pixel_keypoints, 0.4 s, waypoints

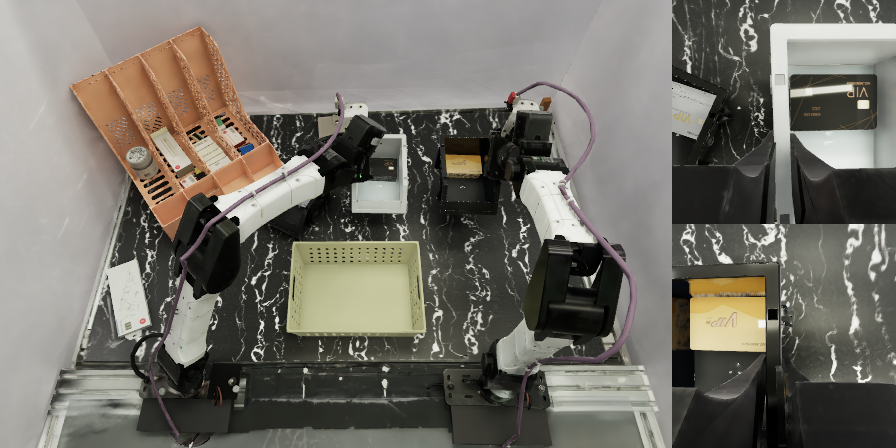R 337 -129 1008, 0 -32 95, 100 9 3, 8. L 44 -126 1030, 13 -32 94, 99 -1 -14, 8. Camera 984, -4 -51 -86

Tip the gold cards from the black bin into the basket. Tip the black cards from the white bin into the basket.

R674431500650411500659413500 L499443445520429448511424448
